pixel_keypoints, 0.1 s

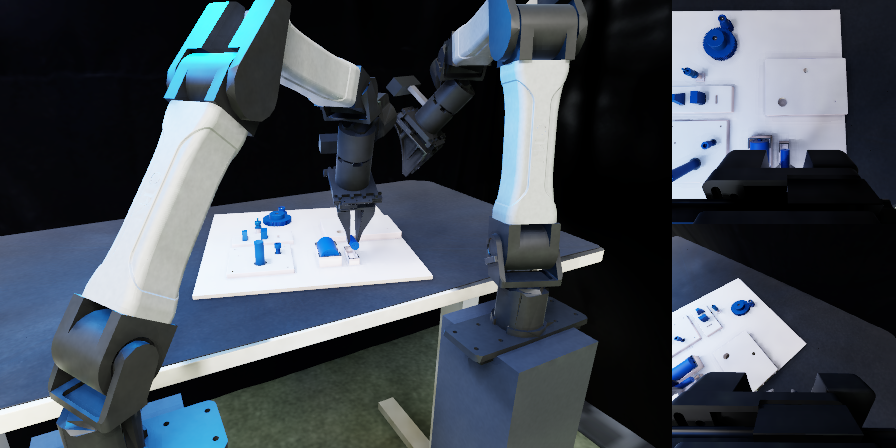R 156 -114 932, -55 57 61, 55 -30 78, 26. L 29 23 777, -5 73 68, 99 -6 14, 11. Camera 344, -1 -94 -35

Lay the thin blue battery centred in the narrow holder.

R615359500569422497580416503 L522440507522519505511521507
